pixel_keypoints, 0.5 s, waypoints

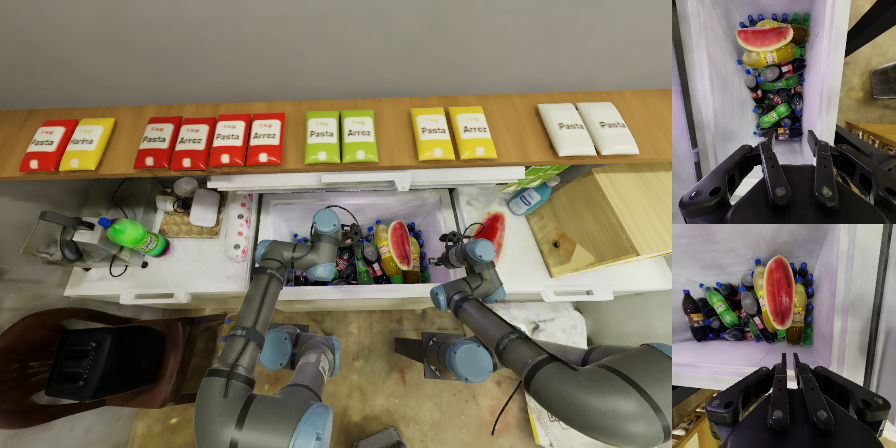R 420 168 1092, -11 28 95, 99 1 12, 12. L -4 96 1001, 8 34 94, 5 94 -35, 53. Camera 1627, -2 -38 -92

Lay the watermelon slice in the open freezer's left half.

R594560634581568619584568617 L530521640524537635529528618
